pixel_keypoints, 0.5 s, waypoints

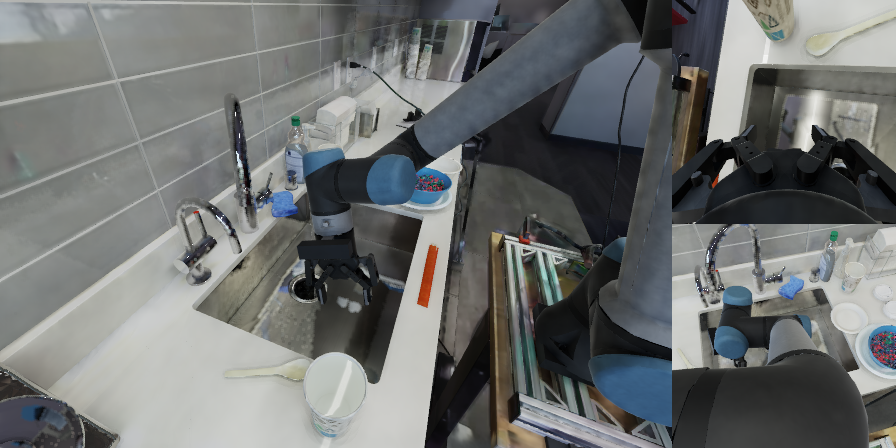R 19 156 610, 15 94 30, -96 6 29, 85. Camera 698, 4 -80 -60

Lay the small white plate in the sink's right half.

R494504665518570700483544725
